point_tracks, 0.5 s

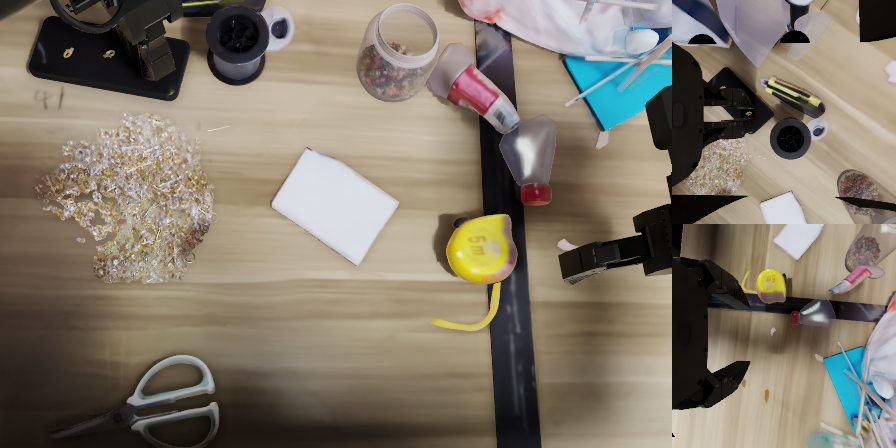R 292 48 853, -15 24 96, 98 -9 17, 100. L -206 -181 873, -14 23 96, 59 80 -10, 20. Camera 861, 14 -23 -96
0: (672.9, 244.5, 0.738)
1: (558.1, 275.0, 0.843)
2: (662.4, 264.0, 0.864)
10: (135.8, 2.9, 0.758)
11: (156.8, 71.5, 0.871)
12: (136.2, 43.2, 0.875)

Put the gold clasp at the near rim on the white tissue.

0: (673.0, 244.6, 0.739)
1: (558.2, 275.2, 0.843)
2: (662.4, 264.0, 0.864)
10: (136.5, 6.4, 0.764)
11: (157.0, 73.8, 0.878)
12: (137.0, 46.3, 0.881)
